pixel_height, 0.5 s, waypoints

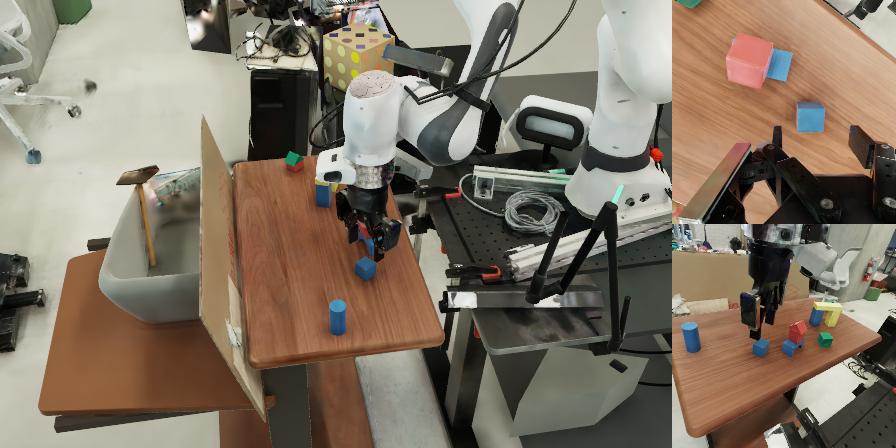R 51 844 933, 0 100 1, 67 1 -74, 66. Camera 913, 0 64 76, 100 0 0

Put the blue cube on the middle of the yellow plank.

R364266021500500500501
